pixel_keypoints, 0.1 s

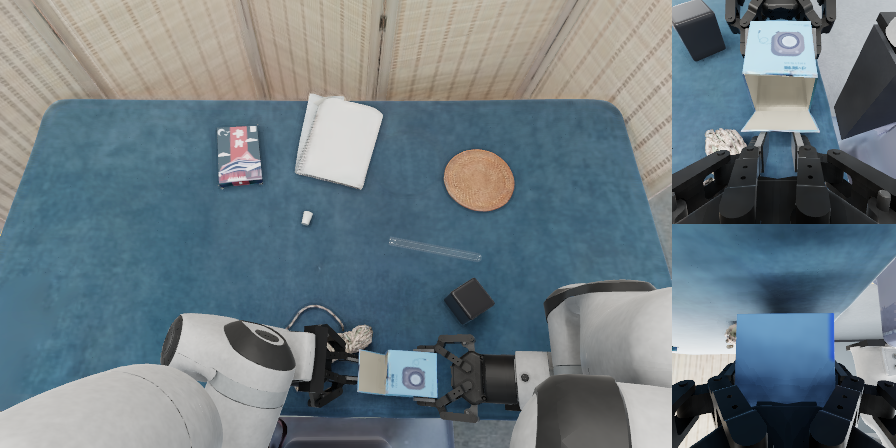R 147 263 744, -91 9 40, -8 92 -39, 69. L 24 254 749, 71 32 63, -7 92 -38, 22. Camera 857, -1 -38 -92

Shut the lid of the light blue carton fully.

R654728519583685517582763518 L473705501524738500524695503
